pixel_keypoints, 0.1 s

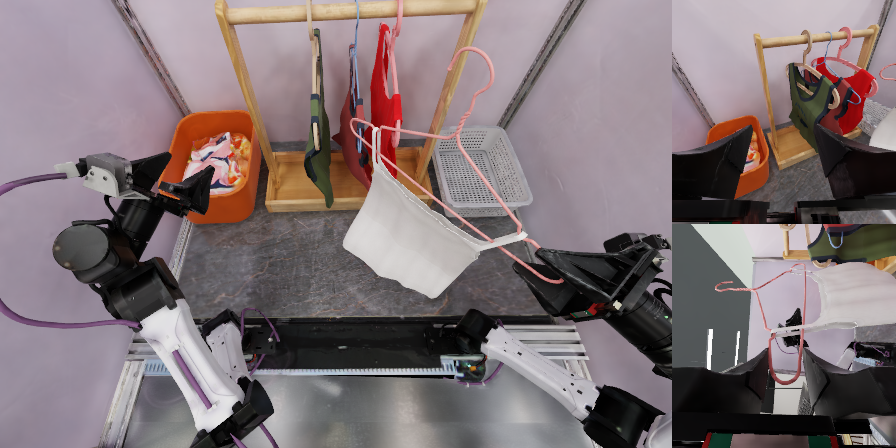R 263 48 374, -63 -71 31, -3 42 91, 45. L -265 -105 503, 33 -92 23, 94 31 -14, 85. Camera 855, -3 -49 -87

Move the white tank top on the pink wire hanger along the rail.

R748629553669527593661535481 L317505500
